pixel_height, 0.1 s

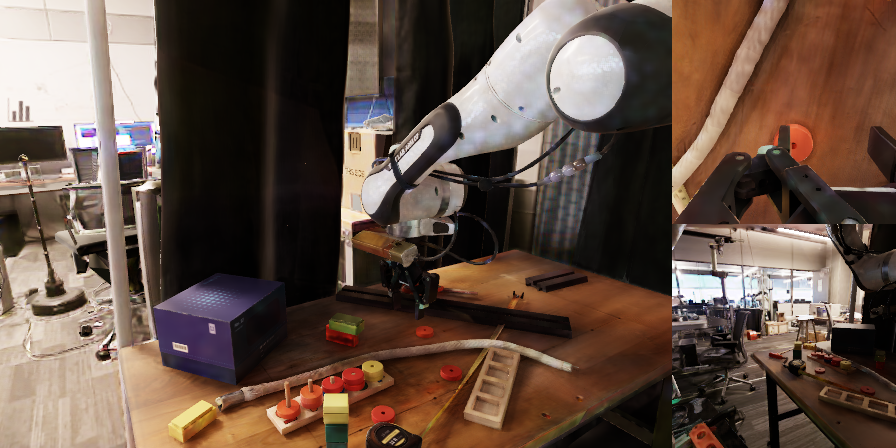R 137 405 837, 0 100 -1, -63 0 78, 56. Camera 461, -1 25 97, 100 3 0

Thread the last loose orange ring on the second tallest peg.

R422313049500491500499
